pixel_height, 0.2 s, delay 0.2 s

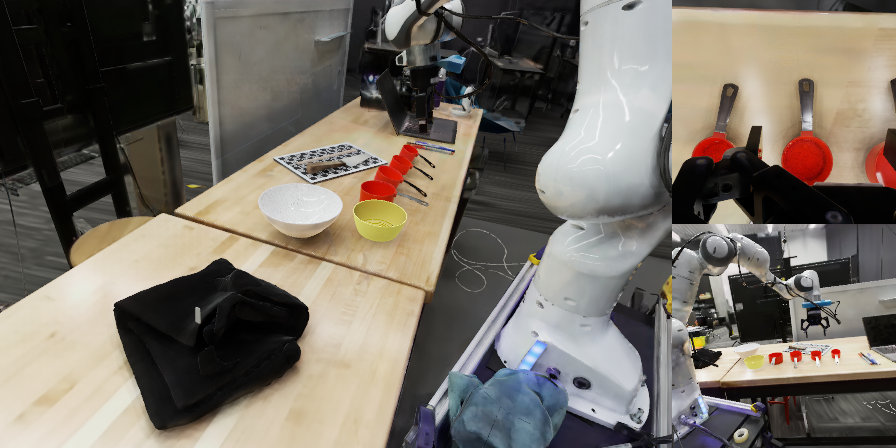R 282 325 1064, 24 97 -10, -36 0 -93, 88. Camera 469, 4 53 85, 100 -8 0

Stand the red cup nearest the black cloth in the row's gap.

done
